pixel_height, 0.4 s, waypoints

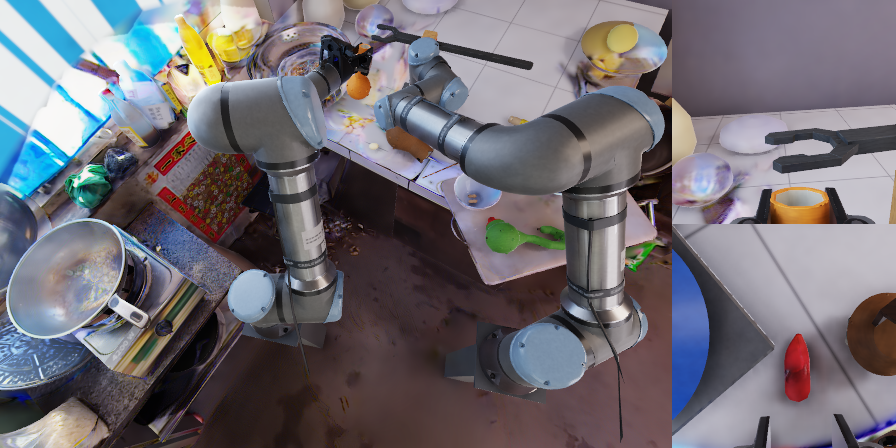R 189 920 744, 13 99 1, 44 -5 -90, 41. L 6 701 873, 58 21 79, 80 3 -60, 34. Camera 973, -10 91 41, 99 11 0

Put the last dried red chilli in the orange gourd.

R424130050500500500499 L365050272500500500466
